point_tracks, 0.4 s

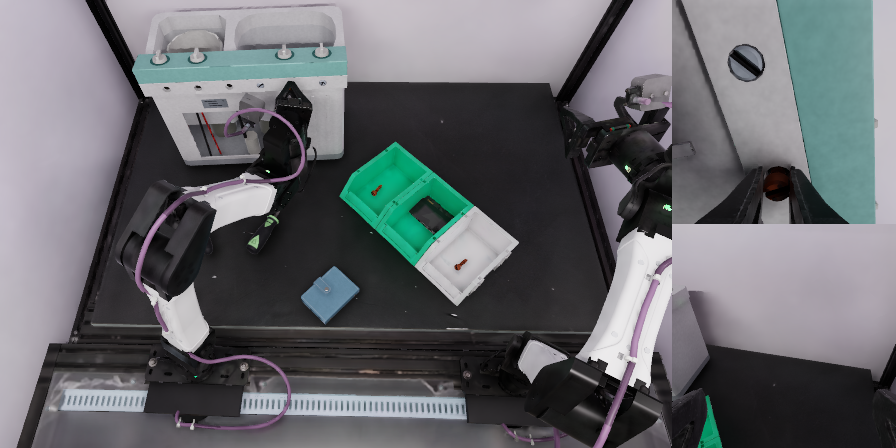R 400 -177 717, -22 -75 62, 97 -19 11, 86. L -90 -265 918, -6 -88 47, 22 -47 -85, 13. Camera 955, -1 -47 -88
0: (643.4, 161.7, 0.642)
1: (562.7, 115.7, 0.711)
2: (625.4, 104.2, 0.723)
10: (291.6, 138.4, 0.861)
11: (291.9, 84.2, 0.903)
12: (289.6, 96.2, 0.932)

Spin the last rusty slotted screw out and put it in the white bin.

0: (643.3, 161.8, 0.642)
1: (562.6, 115.8, 0.711)
2: (625.4, 104.3, 0.723)
10: (290.4, 139.3, 0.859)
11: (290.8, 87.7, 0.907)
12: (289.5, 95.0, 0.925)
